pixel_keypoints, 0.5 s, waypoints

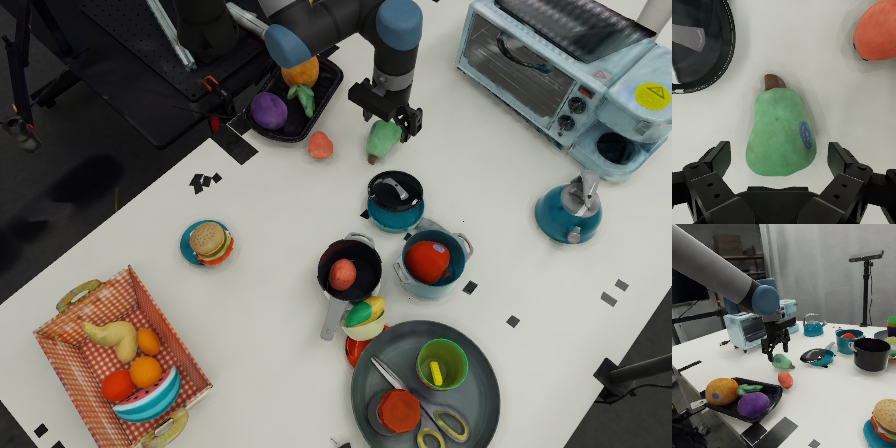R 105 -202 1135, 0 46 89, -79 -54 28, 85. Camera 971, 0 -46 -89

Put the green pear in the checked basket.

R554308513560375517536353507
